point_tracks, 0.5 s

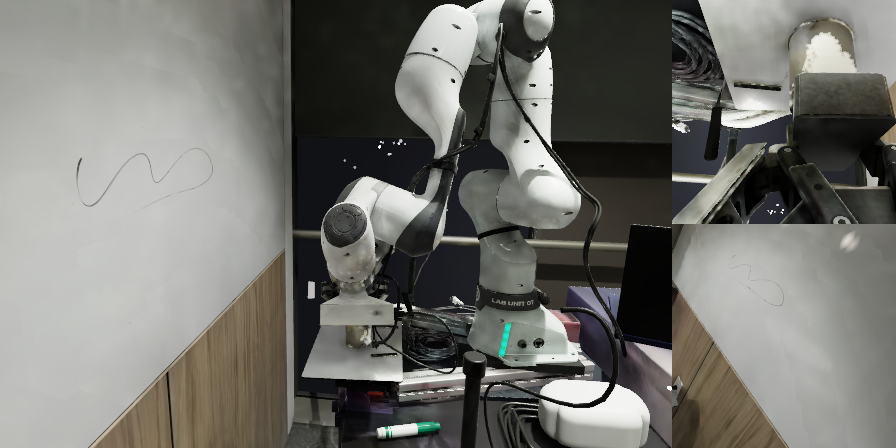R 48 178 934, 10 52 85, -99 3 10, 47. Camera 526, 0 -98 -21
0: (354.0, 282.1, 0.832)
1: (372.5, 303.8, 0.930)
2: (342.5, 304.2, 0.937)

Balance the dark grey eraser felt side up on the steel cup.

0: (354.3, 283.0, 0.833)
1: (379.4, 304.7, 0.929)
2: (336.7, 305.3, 0.939)
